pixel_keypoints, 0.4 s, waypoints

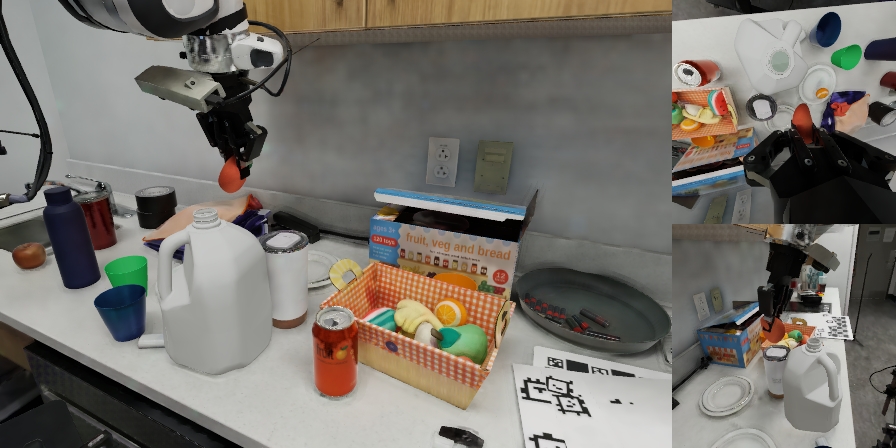R -166 -93 660, -2 78 62, -81 -37 44, 26. Camera 448, -1 -93 -38

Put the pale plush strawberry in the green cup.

R308381568336463593326460566
